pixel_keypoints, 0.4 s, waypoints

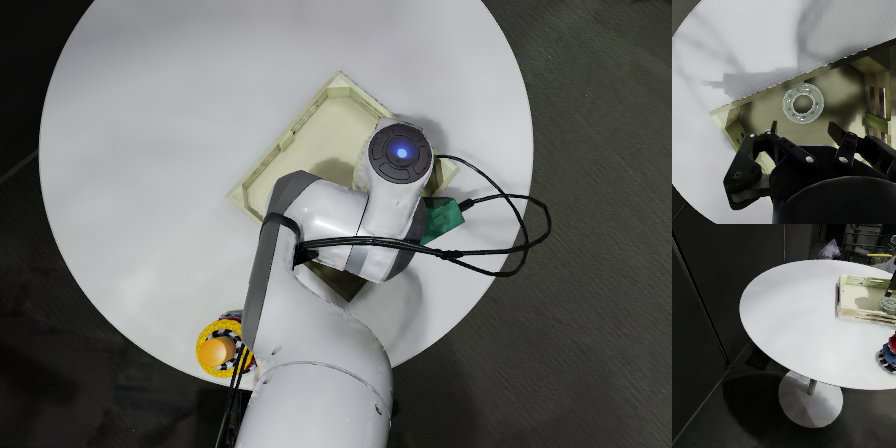R 63 -36 913, -1 12 99, -88 47 -6, 88. Camera 963, 0 -12 -99

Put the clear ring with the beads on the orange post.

R536461560558459551507500553
